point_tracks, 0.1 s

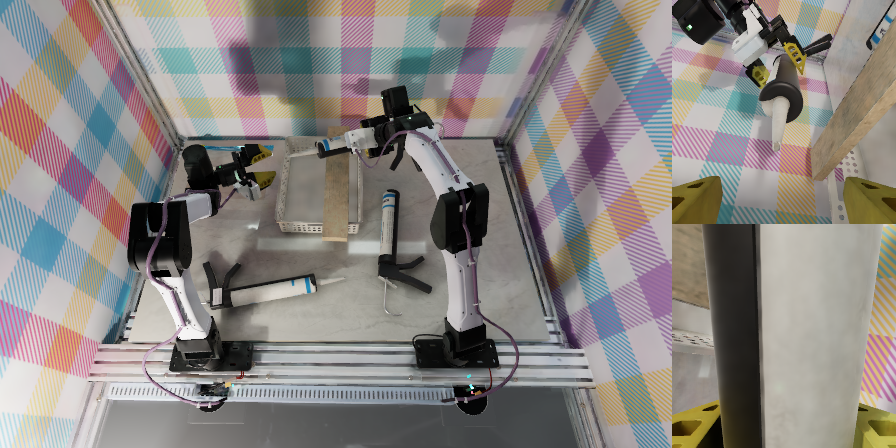R 86 -239 1046, -41 -8 91, -24 -95 -19, 49. L -176 -159 978, 94 -28 20, 6 69 72, 60. Camera 980, -1 -51 -86
0: (389.5, 133.6, 0.937)
1: (369.1, 151.7, 1.053)
2: (363.7, 127.5, 1.040)
10: (224.6, 175.8, 0.954)
11: (272.5, 176.0, 1.007)
12: (266.9, 151.5, 0.949)

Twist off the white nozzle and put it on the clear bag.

0: (389.9, 134.0, 0.938)
1: (368.0, 145.1, 1.049)
2: (366.0, 136.1, 1.045)
10: (224.9, 176.1, 0.955)
11: (272.7, 176.5, 1.007)
12: (267.2, 152.0, 0.951)
